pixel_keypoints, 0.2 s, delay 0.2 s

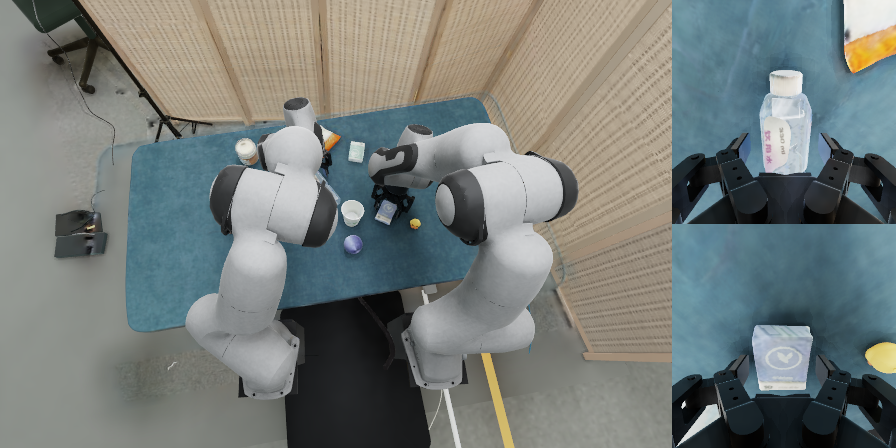R 177 -48 1180, -16 64 75, 90 41 -16, 67. L -69 -158 1203, 12 51 85, 81 -55 22, 70. Camera 1114, 0 -35 -94

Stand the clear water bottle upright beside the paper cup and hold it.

R562434446539461459566479457 L475402512493425512470448511
